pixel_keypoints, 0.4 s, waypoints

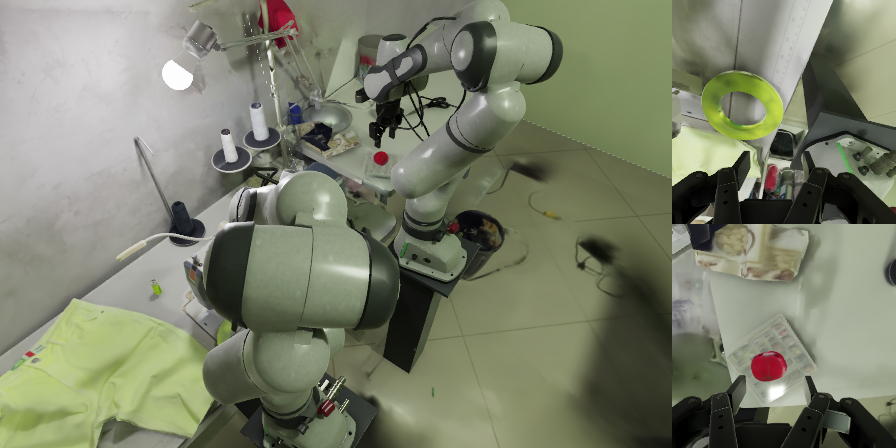R 164 -280 1436, 1 66 75, 72 -53 46, 68. L -150 206 1049, -19 91 37, 93 28 -21, 62. Camera 1064, 0 -66 -75

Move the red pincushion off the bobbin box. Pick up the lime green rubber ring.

R551330500539385500557368500 L443579539451651529421632536
